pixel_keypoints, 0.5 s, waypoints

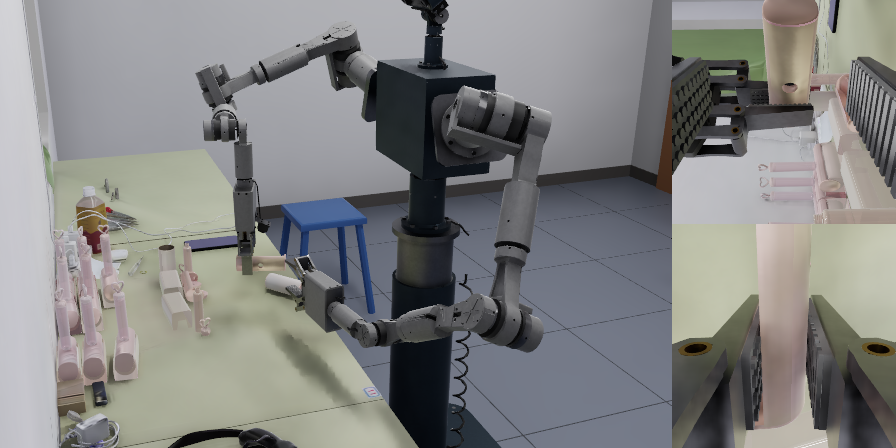R -204 98 1825, 0 94 35, 1 35 -94, 15. L -98 114 1748, -48 -30 82, 0 94 34, 56. Base. Camera 846, 0 -94 -34

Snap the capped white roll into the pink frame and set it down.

R419492494419561492421567496 L481606500457602501456551499 B500500500
